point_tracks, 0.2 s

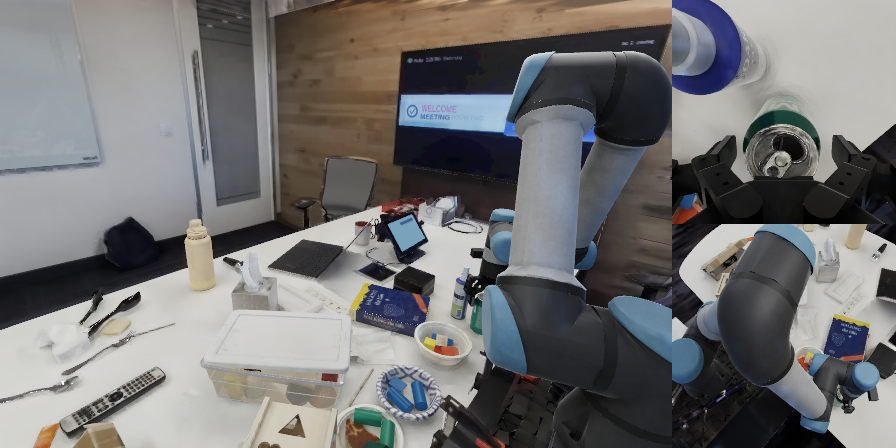R 466 250 1014, -3 94 35, 100 4 -1, 85. Camera 662, 3 -94 -34
0: (493.8, 270.0, 0.972)
1: (469.0, 303.5, 1.014)
2: (502.9, 305.0, 1.013)

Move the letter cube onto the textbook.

0: (494.3, 264.1, 0.965)
1: (469.4, 298.2, 1.007)
2: (503.6, 299.8, 1.006)
